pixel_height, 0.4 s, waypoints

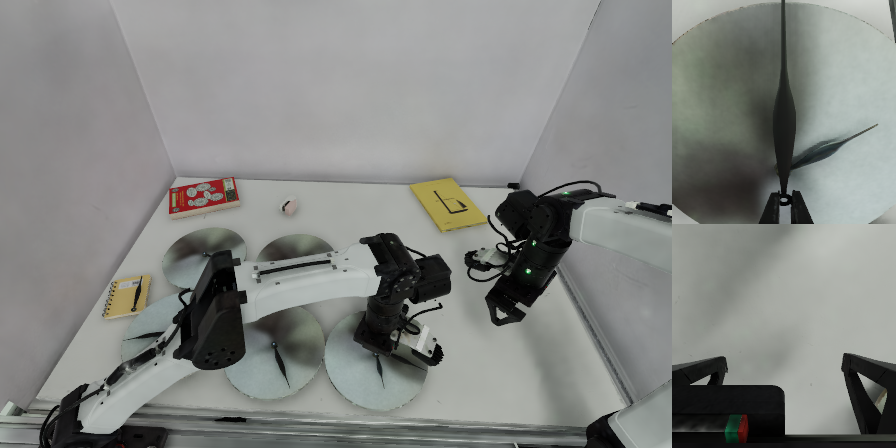R 344 582 389, 0 100 -1, -72 0 -69, 96. L 83 625 326, 0 100 1, -47 1 -88, 9. Camera 691, 0 69 73, 100 -1 0

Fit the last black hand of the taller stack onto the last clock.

R510304109500500500500 L377345063501500501491
